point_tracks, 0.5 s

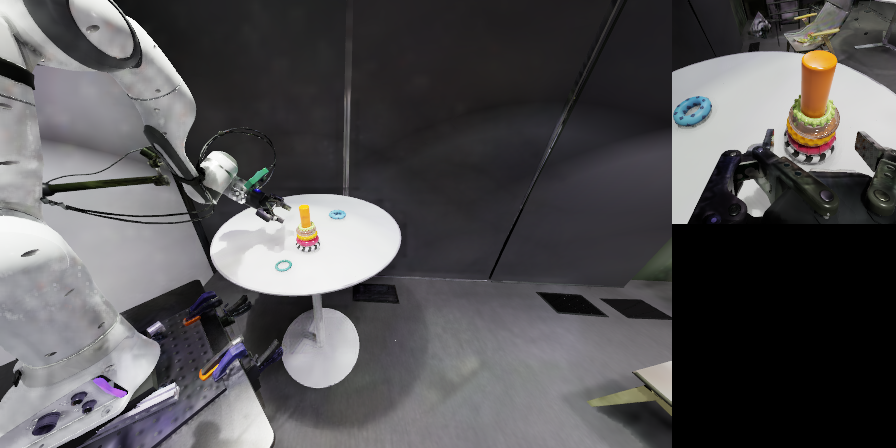R -196 -35 792, 86 47 21, -12 58 -81, 84. Camera 498, -1 -87 -49
0: (260.0, 200.9, 0.767)
1: (291.7, 208.8, 0.834)
2: (283.4, 222.8, 0.750)

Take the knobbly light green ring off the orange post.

0: (258.0, 199.4, 0.755)
1: (289.9, 209.0, 0.822)
2: (281.6, 220.8, 0.732)
